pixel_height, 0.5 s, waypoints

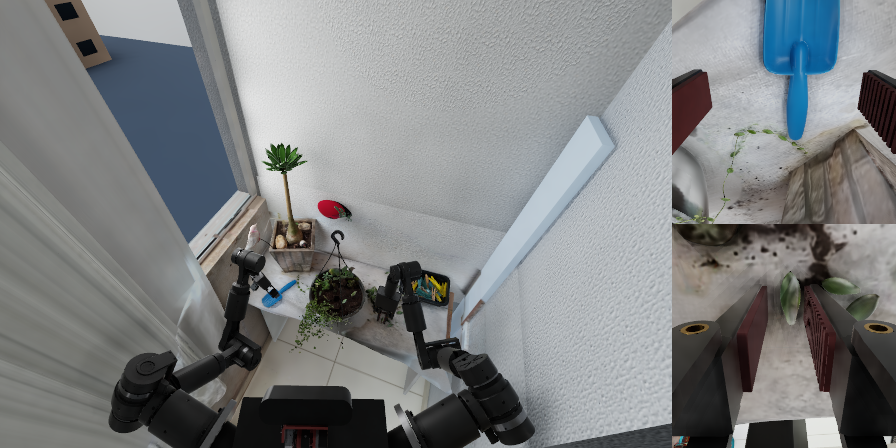R 218 1237 563, -1 100 -4, 90 -1 -43, 22. L -289 1144 659, 13 97 19, -69 -5 72, 83. Camera 1254, 0 73 68, 100 -1 0

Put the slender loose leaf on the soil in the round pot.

R382319017500500500488 L272290110500500500502
